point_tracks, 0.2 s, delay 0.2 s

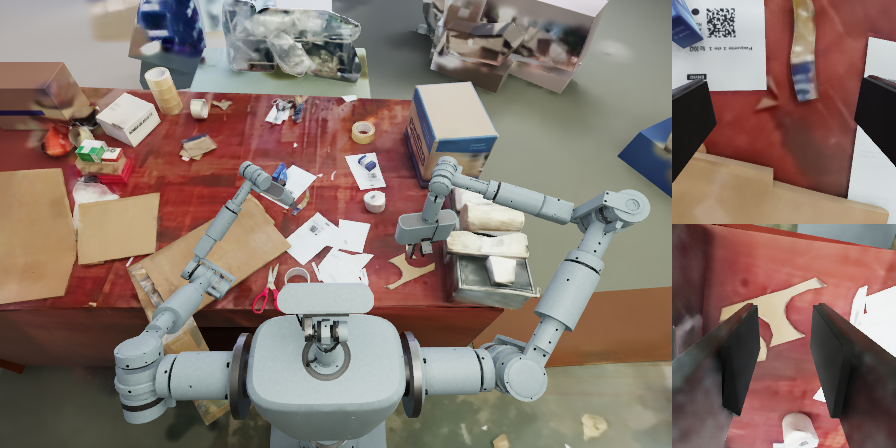R 247 87 1119, 0 58 82, -99 12 -9, 31. L -198 -87 1401, 25 26 93, 83 44 -34, 88. Camera 1188, 1 -57 -82
0: (424.2, 230.2, 1.021)
1: (424.3, 251.1, 1.121)
2: (408.2, 253.2, 1.116)
10: (271.8, 190.6, 1.289)
11: (295.8, 207.2, 1.383)
12: (273.9, 195.5, 1.419)

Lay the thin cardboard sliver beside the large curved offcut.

0: (424.2, 230.2, 1.021)
1: (424.2, 251.2, 1.121)
2: (408.2, 253.2, 1.116)
10: (286.5, 186.9, 1.330)
11: (309.9, 202.3, 1.423)
12: (289.9, 188.8, 1.462)
